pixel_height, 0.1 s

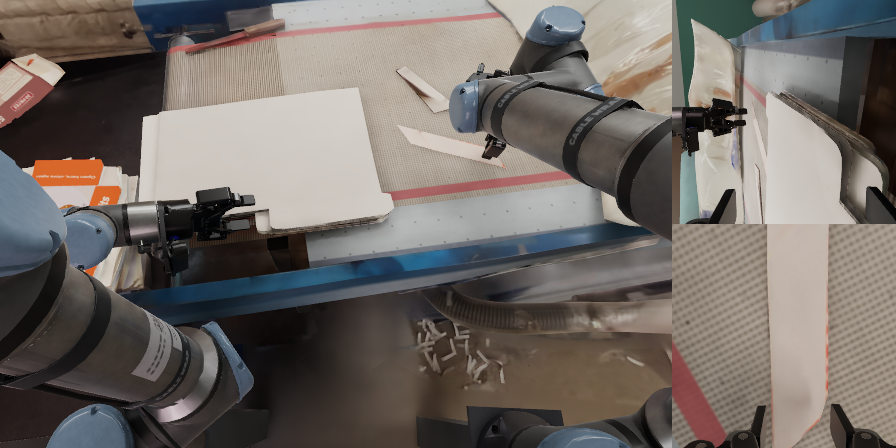R 336 724 533, 0 100 1, 33 -1 94, 47. L -179 676 344, 90 34 27, -32 94 -11, 88. Camera 760, -2 90 43, 100 2 0

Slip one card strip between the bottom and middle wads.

R488147033500499499501 L253213082500501501500
